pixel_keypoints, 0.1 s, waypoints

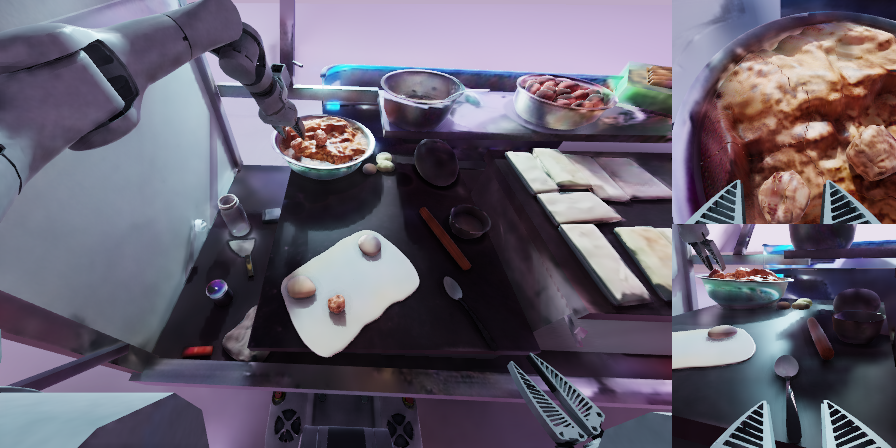R 353 267 458, -30 -57 77, 95 -24 19, 35. L -139 -293 812, 14 13 98, 97 18 -16, 55. Base. Head 0 50. Camera 580, 0 -64 -77

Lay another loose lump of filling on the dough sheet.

R760835500676722499701705502 L445338504471371502447365504 B500500500
